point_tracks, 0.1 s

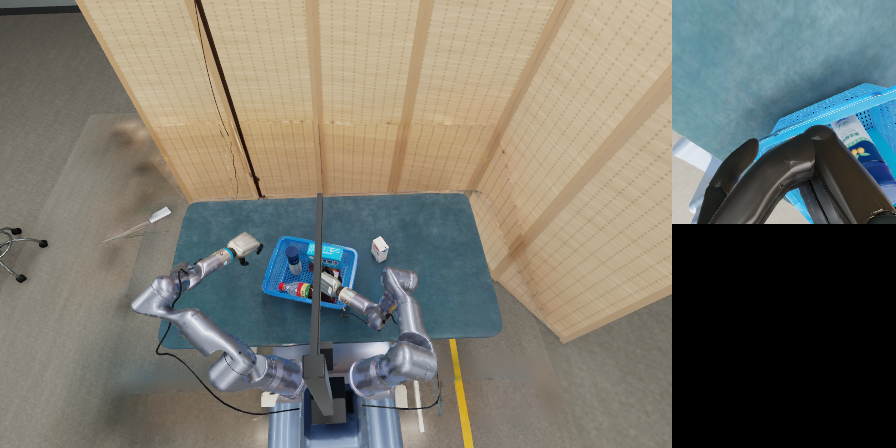R -21 213 1412, 11 13 99, -98 -18 13, 62, tips -37 85 120, -50 136 130, -45 78 79, -57 79 65, -69 78 50. L -326 133 1338, 21 66 72, 63 -65 41, 48, tips 16 89 121, 34 130 137, 36 77 86, 48 79 70, 62 79 57. Camera 1380, -1 -54 -84
0: (326.8, 276.9, 1.294)
1: (340.6, 278.1, 1.407)
2: (321.1, 274.1, 1.417)
3: (-0.037, 0.085, 0.120)
4: (-0.050, 0.136, 0.130)
5: (-0.045, 0.078, 0.079)
6: (-0.057, 0.079, 0.065)
7: (-0.069, 0.078, 0.050)
10: (239.2, 238.8, 1.251)
11: (258.4, 252.2, 1.352)
12: (245.5, 264.3, 1.324)
13: (0.016, 0.089, 0.121)
14: (0.034, 0.130, 0.137)
15: (0.036, 0.077, 0.086)
16: (0.048, 0.079, 0.070)
17: (0.062, 0.079, 0.057)

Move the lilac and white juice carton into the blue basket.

0: (327.0, 277.3, 1.297)
1: (337.7, 277.9, 1.412)
2: (324.4, 275.3, 1.419)
3: (-0.037, 0.084, 0.120)
7: (-0.069, 0.078, 0.049)
10: (239.1, 238.8, 1.251)
11: (258.9, 251.5, 1.353)
12: (244.7, 265.0, 1.323)
